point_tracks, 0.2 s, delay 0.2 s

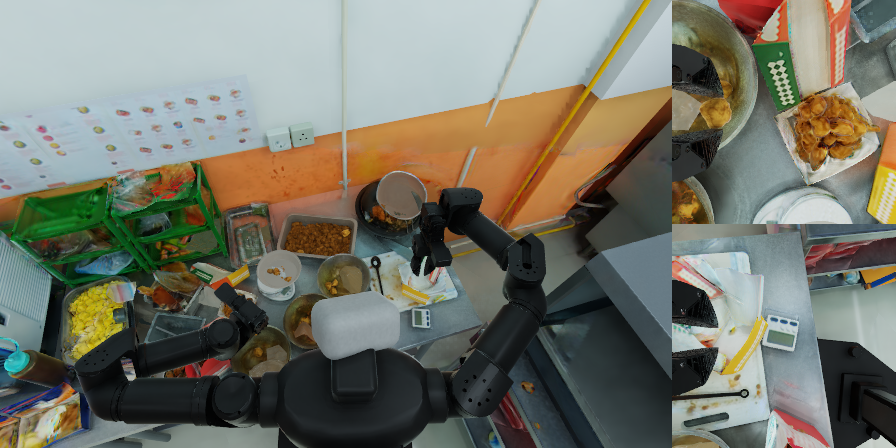R 286 164 1184, 3 73 68, -99 10 -7, 19. L -264 349 1161, -14 44 89, 65 -64 42, 31. Camera 1268, -1 -56 -83
0: (426.5, 248.5, 1.103)
1: (427.1, 272.5, 1.185)
2: (415.7, 273.8, 1.183)
10: (253.0, 323.5, 1.055)
11: (261.3, 324.7, 1.172)
12: (249.8, 336.5, 1.150)

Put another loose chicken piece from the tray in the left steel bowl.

0: (426.6, 248.5, 1.103)
1: (427.2, 272.5, 1.185)
2: (415.7, 273.8, 1.183)
10: (247.9, 343.9, 1.086)
11: (256.5, 344.7, 1.201)
12: (246.3, 356.3, 1.180)
